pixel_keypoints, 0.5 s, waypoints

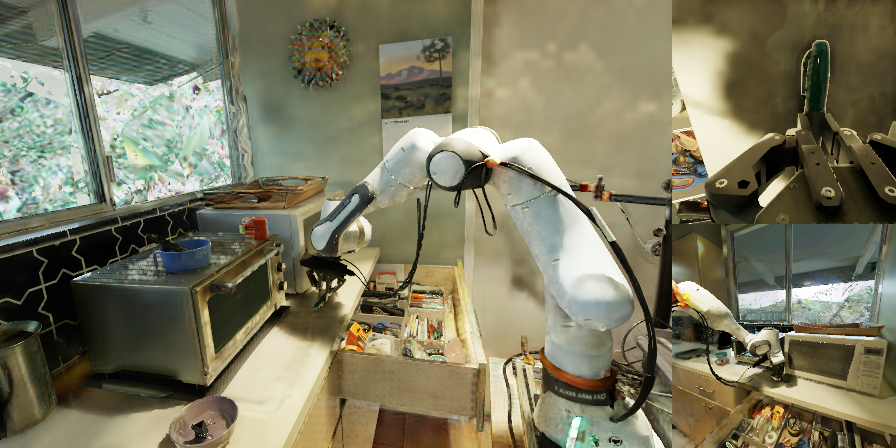R -43 242 1165, -14 92 36, -93 -24 27, 18. Camera 508, -5 -97 -22

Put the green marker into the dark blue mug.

R500536469497586473492584468
